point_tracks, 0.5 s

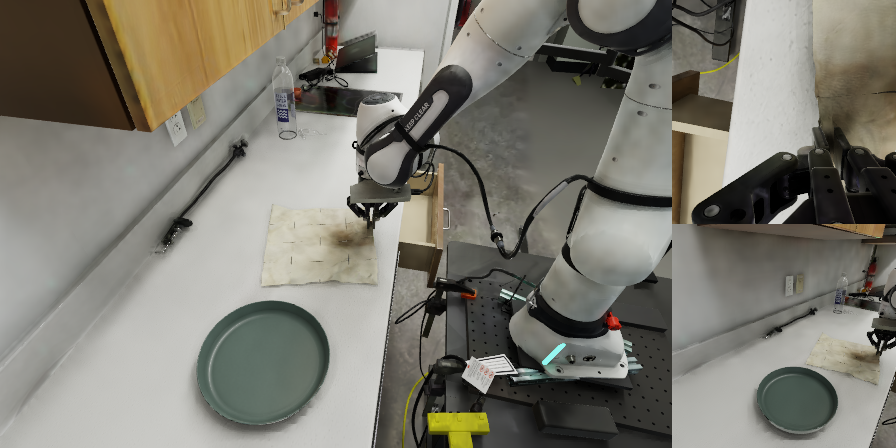R 93 -1 969, 2 75 66, -100 1 2, 9. Camera 870, 0 -75 -66
0: (373.0, 187.0, 0.889)
1: (376.2, 223.7, 0.969)
2: (365.4, 223.8, 0.969)

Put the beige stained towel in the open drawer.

0: (385.7, 160.8, 0.931)
1: (385.6, 198.3, 1.009)
2: (378.4, 198.1, 1.010)
